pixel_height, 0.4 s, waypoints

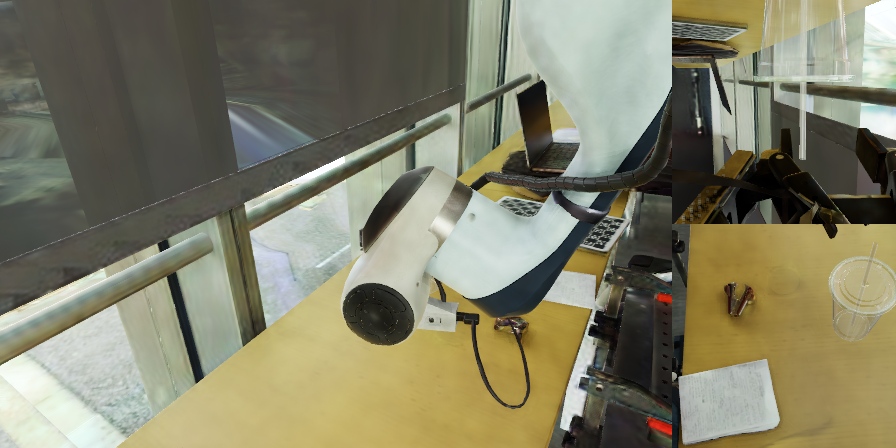R 101 317 666, 26 20 95, -97 1 26, 53. Camera 480, -3 41 91, 100 8 0

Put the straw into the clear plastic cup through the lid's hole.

R415227172502501499499
